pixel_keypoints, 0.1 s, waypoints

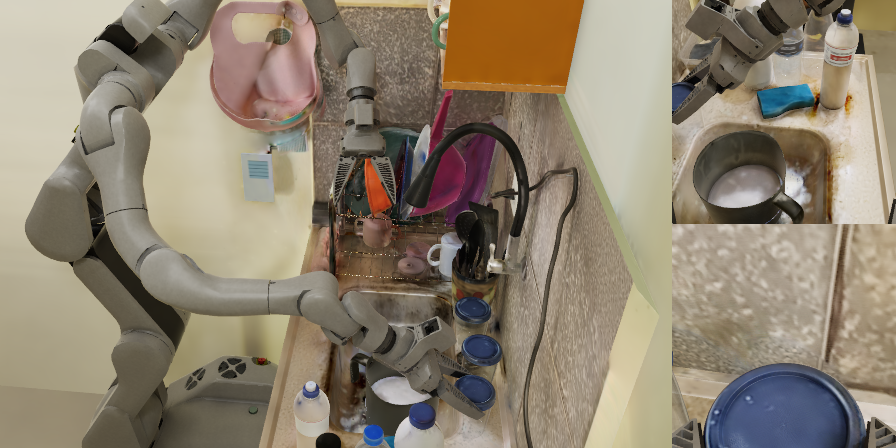R 271 341 1342, 74 52 42, 7 57 -82, 90. L 64 -49 1496, 1 96 -27, -100 1 -1, 119. Camera 1246, 0 -83 -56

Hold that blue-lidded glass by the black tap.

R592701490630721478638761502 L527393501496468501560467500
